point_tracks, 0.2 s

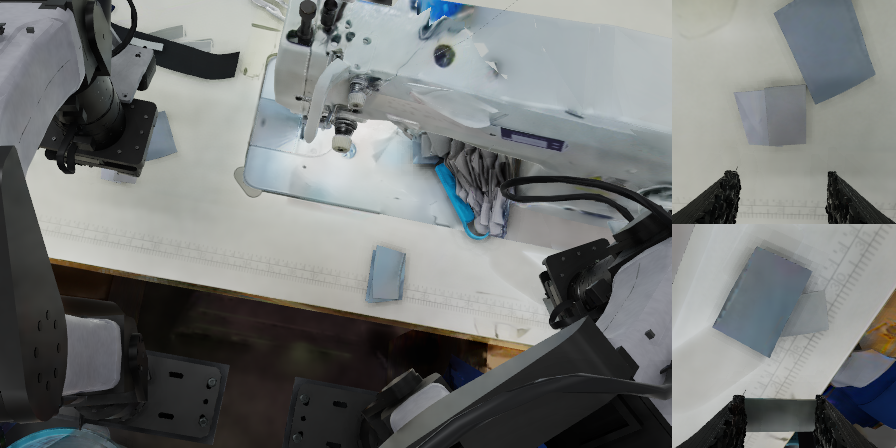R 246 91 689, 1 25 97, 31 92 -24, 35. L -235 -67 678, -13 29 95, 98 20 7, 44. Camera 708, 12 -28 -95
0: (610.5, 292.6, 0.573)
1: (555.4, 284.8, 0.696)
2: (575.7, 333.3, 0.683)
10: (86.3, 108.8, 0.564)
11: (144.3, 166.8, 0.680)
12: (83.3, 154.5, 0.675)

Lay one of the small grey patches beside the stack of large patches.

0: (610.4, 292.5, 0.573)
1: (555.8, 285.9, 0.695)
2: (575.0, 331.8, 0.683)
10: (94.7, 109.5, 0.574)
11: (147.1, 164.4, 0.691)
12: (90.8, 154.5, 0.685)
